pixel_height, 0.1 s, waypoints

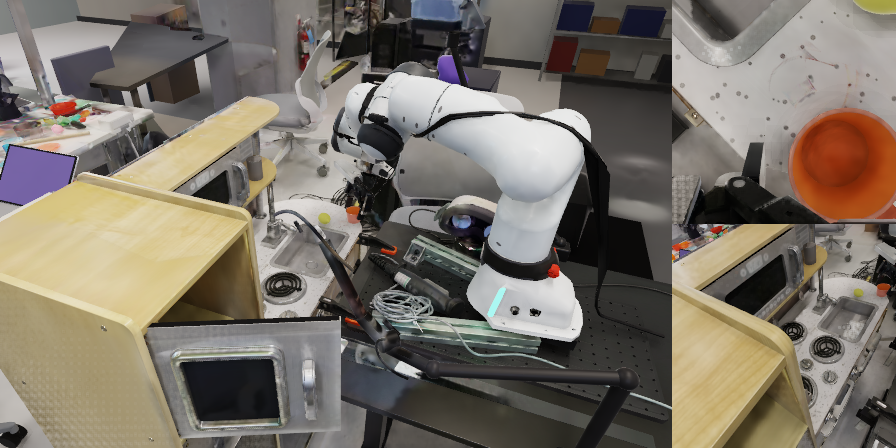R 61 827 1285, -29 95 -14, -43 0 90, 87. Camera 857, 0 56 83, 100 0 0

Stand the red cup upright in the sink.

R353214029500500499459
